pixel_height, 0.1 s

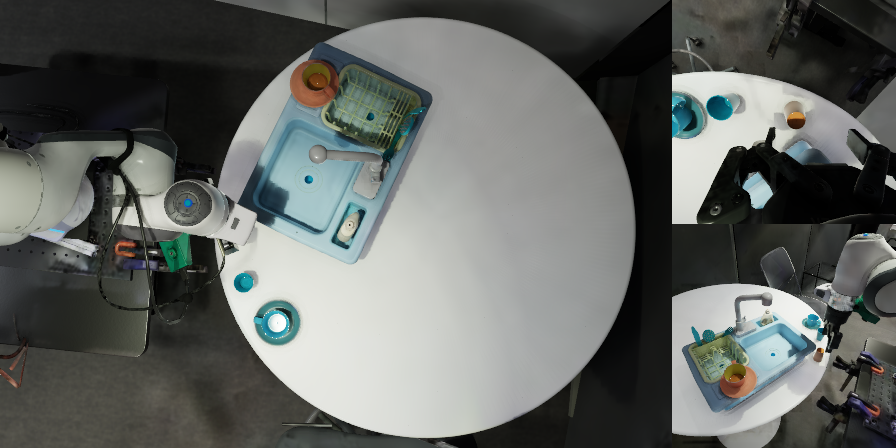R -227 1410 116, 0 100 2, -37 -2 93, 84. Camera 1516, 0 100 7, 100 0 0

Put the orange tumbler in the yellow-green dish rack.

R227223102498498499500
